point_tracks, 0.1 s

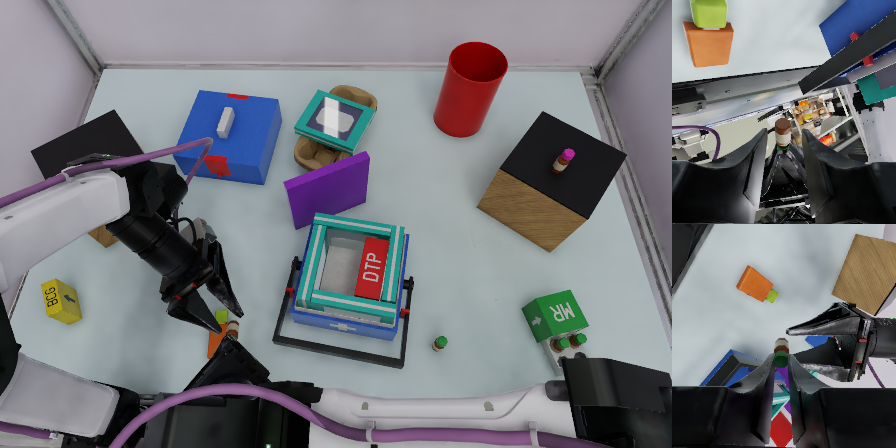R -144 169 563, -51 -5 86, -58 -72 -38, 14. L -161 132 604, 55 68 49, 80 -59 -9, 35. Camera 707, -1 -45 -89
0: (260.3, 382.5, 0.460)
1: (237.0, 357.1, 0.570)
2: (219.9, 341.7, 0.557)
10: (162.0, 263.0, 0.545)
11: (239.6, 304.5, 0.602)
12: (209.6, 326.4, 0.607)

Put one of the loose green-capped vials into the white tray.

0: (260.3, 382.5, 0.460)
1: (233.6, 354.0, 0.567)
2: (223.6, 344.9, 0.559)
10: (145.9, 244.8, 0.542)
11: (225.0, 288.5, 0.599)
12: (194.7, 310.5, 0.604)
